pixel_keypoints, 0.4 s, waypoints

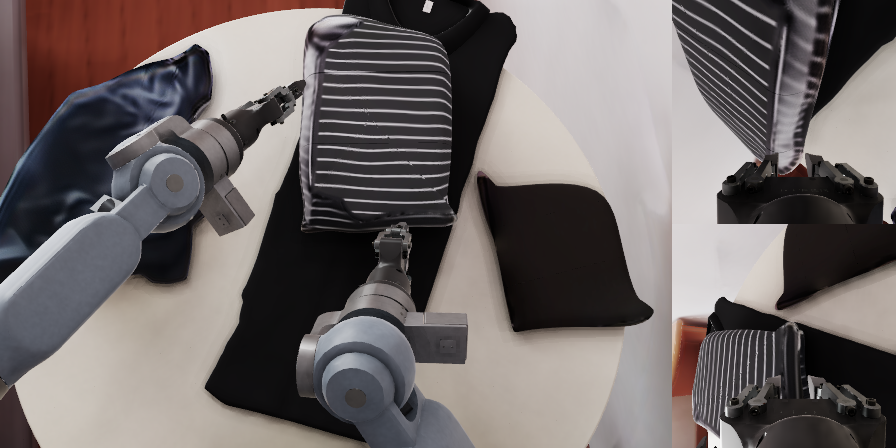R 81 17 1045, 18 -40 90, 2 91 40, 29. L -58 -179 1134, 45 -48 75, -74 27 61, 30. Camera 1074, 0 -36 -93

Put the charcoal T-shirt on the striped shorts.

R566622480578519481577580483 L411356463446317469476294466
